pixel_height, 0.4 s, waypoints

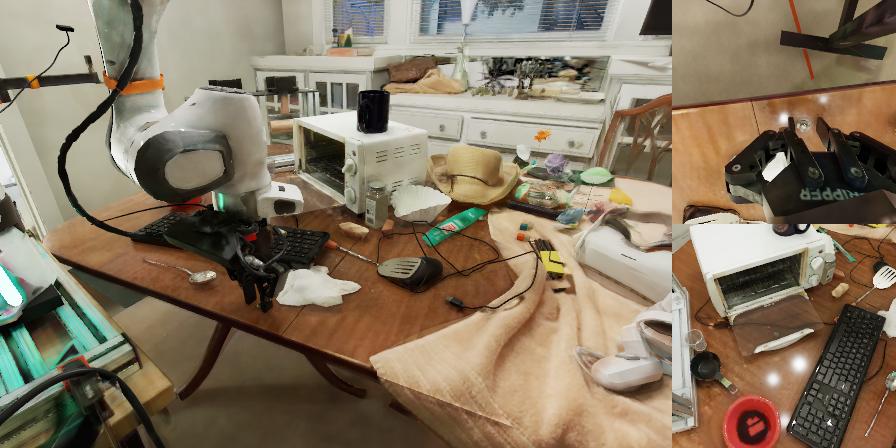R -144 398 492, 0 100 0, -83 0 56, 36. Camera 417, -1 46 89, 100 3 0

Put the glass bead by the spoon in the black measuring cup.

R261303011501502499499
